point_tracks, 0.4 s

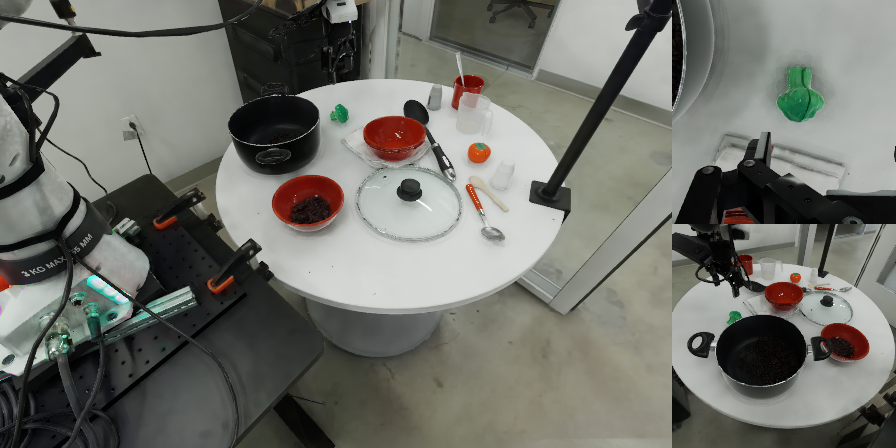R 14 -421 950, 7 64 77, 52 -68 52, 88. Camera 578, -6 -65 -76
0: (338.3, 31.8, 0.858)
1: (331.0, 85.8, 0.922)
2: (350.4, 69.0, 0.978)

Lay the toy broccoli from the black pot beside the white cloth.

0: (336.5, 30.4, 0.851)
1: (328.8, 84.9, 0.913)
2: (348.3, 68.9, 0.970)
